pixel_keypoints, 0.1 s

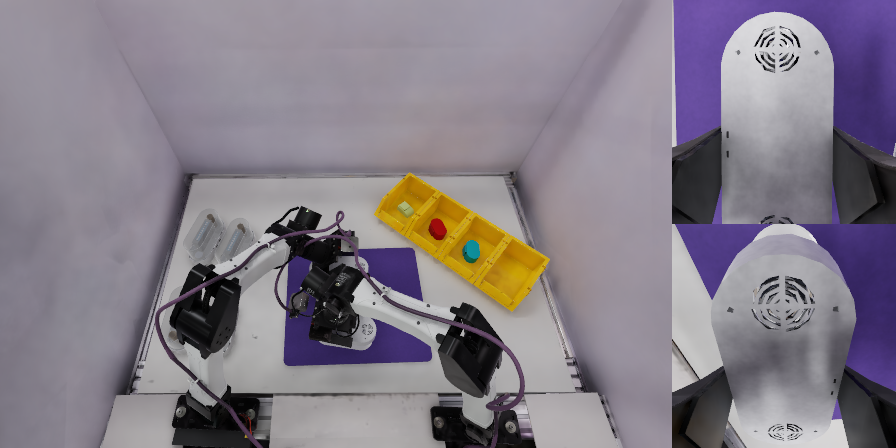R 21 258 905, -15 53 84, 16 -82 55, 70. L 11 123 991, 76 36 53, 1 82 -57, 70. Camera 989, -1 -55 -84

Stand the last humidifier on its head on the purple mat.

R521634509511671520514643495 L468547501503580514503556490
